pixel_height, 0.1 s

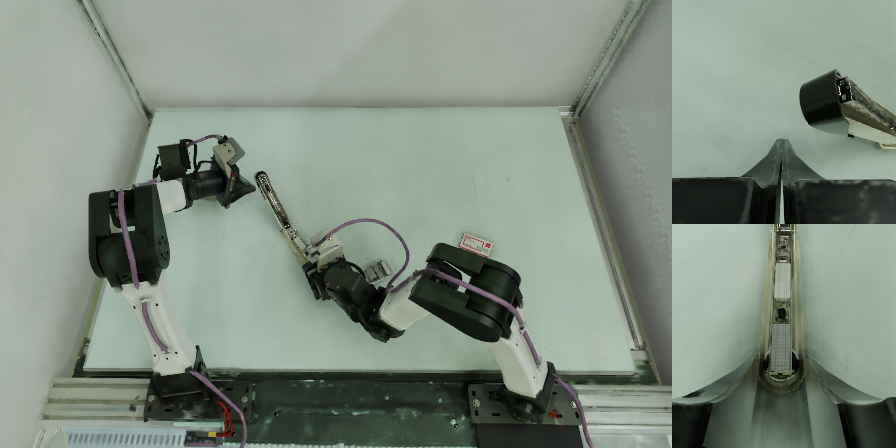R -68 954 462, -54 36 76, 82 -1 58, 38. L -225 908 652, 77 40 50, 56 -3 -83, 0. Camera 973, -2 86 52, 100 3 0

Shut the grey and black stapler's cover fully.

R316269019500500500494 L258182067500499502500
